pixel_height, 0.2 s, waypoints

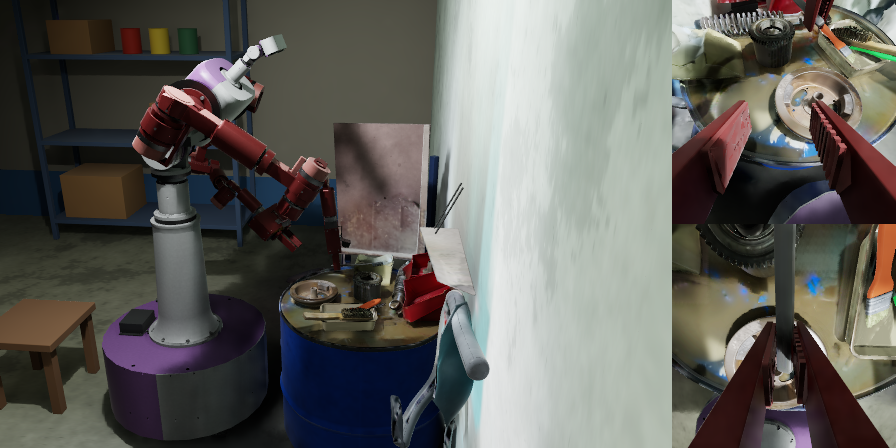R 3 793 1780, 12 99 1, 4 0 -100, 9. L -142 767 1889, 72 63 -29, -37 0 -93, 38. Camera 923, 0 34 94, 100 0 0

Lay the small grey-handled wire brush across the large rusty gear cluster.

R338266123500498499491 L295245156500500500501
